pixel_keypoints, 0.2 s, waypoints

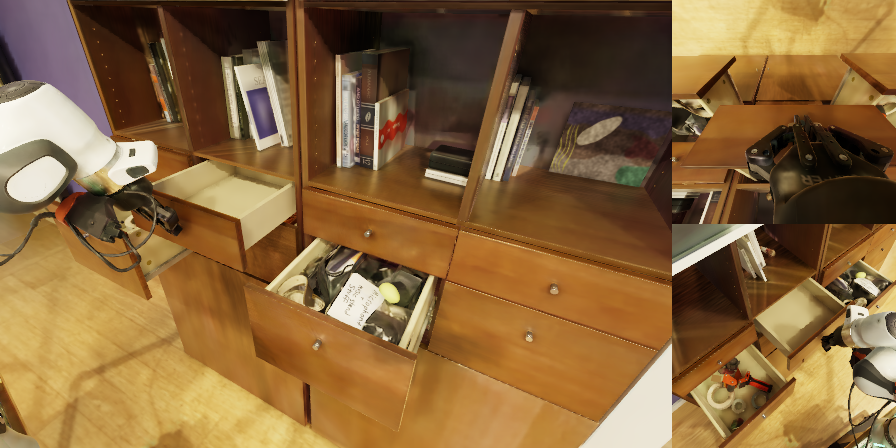R -355 10 710, 20 54 81, -88 -27 40, 13. Camera 320, 2 -85 -53

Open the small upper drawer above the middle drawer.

R296458490343516484326506495
